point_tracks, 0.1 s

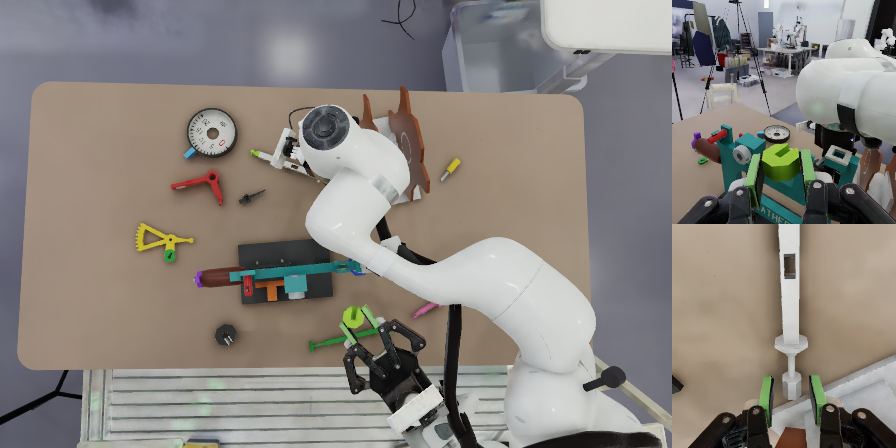R 9 -86 1007, 7 15 99, 33 -94 11, 31. L 31 148 737, -59 -80 10, 80 -59 -7, 31. Camera 1020, 6 -8 -99
0: (336.4, 167.9, 0.888)
1: (336.4, 194.2, 1.004)
2: (344.5, 171.6, 1.010)
10: (403.2, 385.7, 0.726)
11: (369.8, 310.8, 0.736)
12: (343.2, 330.0, 0.739)

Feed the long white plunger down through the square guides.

0: (336.7, 168.9, 0.896)
1: (336.4, 195.0, 1.011)
2: (344.6, 172.3, 1.017)
10: (403.2, 385.8, 0.726)
11: (361.9, 316.6, 0.737)
12: (351.2, 324.3, 0.738)
